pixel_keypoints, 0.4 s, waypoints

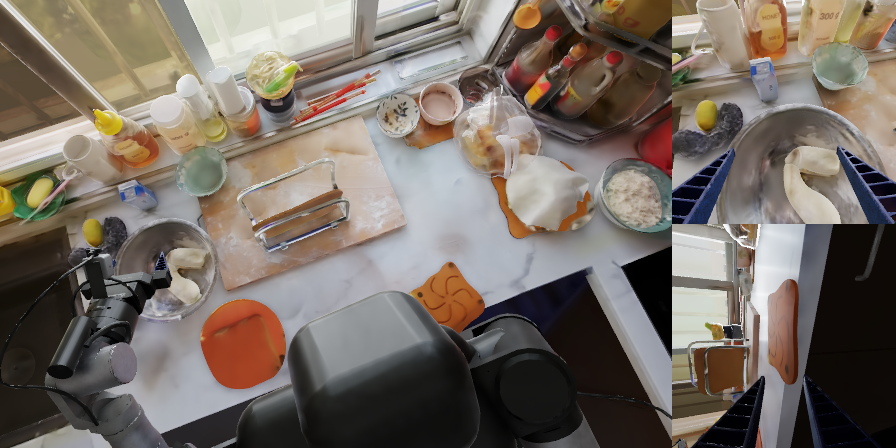R 303 291 995, -29 -81 51, 23 46 86, 40. L -424 76 910, -10 -62 78, 99 -15 1, 103. Camera 1065, 0 -24 -97

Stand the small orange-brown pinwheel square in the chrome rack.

R645757521627675524623683515
